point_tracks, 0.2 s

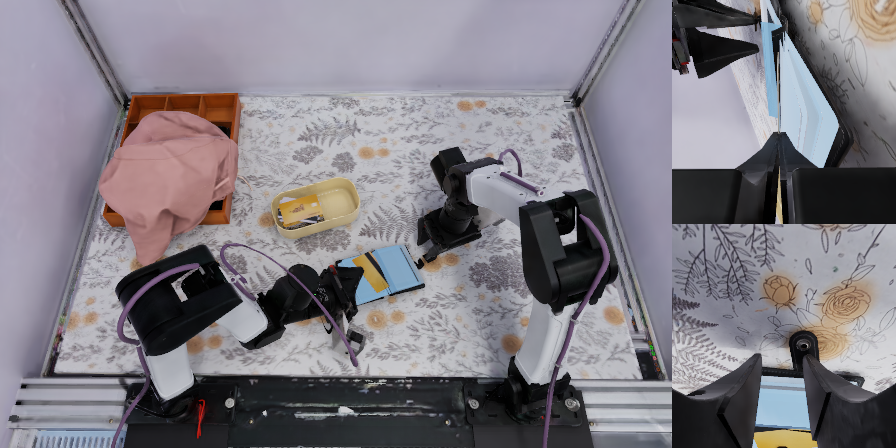R 193 49 1056, -3 47 88, 40 81 -42, 32. L 46 100 1000, 85 -11 52, -35 61 71, 0. Camera 964, -2 -50 -87
0: (440.4, 220.2, 0.950)
1: (422.4, 237.1, 1.067)
2: (434.4, 257.9, 1.045)
10: (306.0, 285.4, 0.938)
11: (357.4, 277.4, 1.007)
12: (361.3, 272.0, 0.993)

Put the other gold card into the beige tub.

0: (441.3, 230.1, 0.962)
1: (430.4, 255.7, 1.069)
2: (435.1, 263.4, 1.059)
10: (305.9, 285.3, 0.938)
11: (357.4, 277.4, 1.007)
12: (361.3, 272.0, 0.993)
